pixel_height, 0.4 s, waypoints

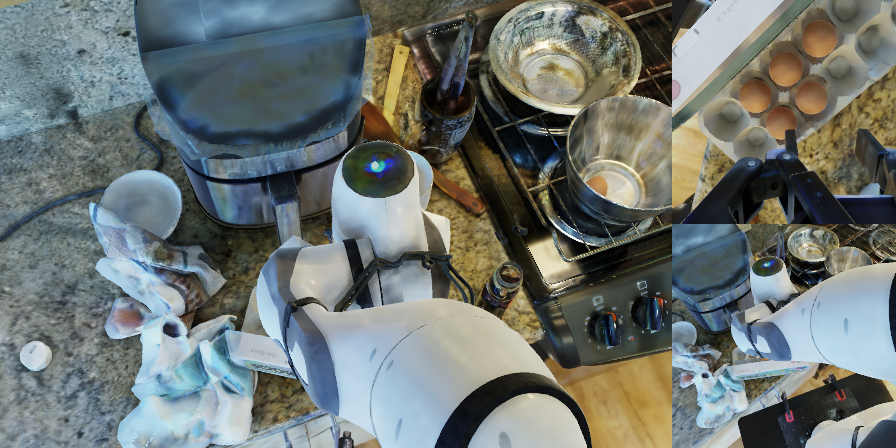R 39 934 329, 1 100 0, -59 0 81, 46. Camera 1070, 0 91 42, 100 0 0

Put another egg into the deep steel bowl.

R363300136500503501501
